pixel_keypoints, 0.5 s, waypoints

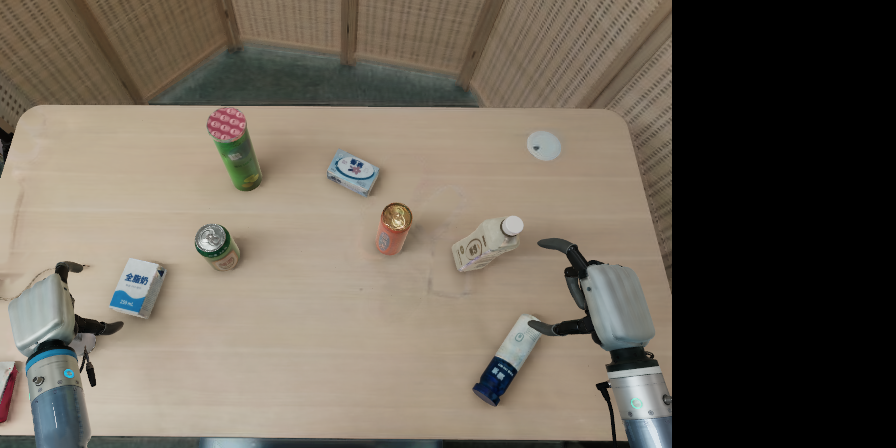R 291 88 671, -75 -10 65, 9 -99 -5, 104, tips -23 66 135, -33 160 136, -38 86 86, -50 82 73, -63 83 57. L -383 121 747, 32 -8 94, -64 -76 15, 102, tips -1 65 139, 6 160 139, 18 81 83, 34 79 73, 50 86 61. Camera 910, 0 -37 -93

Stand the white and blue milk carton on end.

R798618500696653500706530500 L247606670267575652319621652
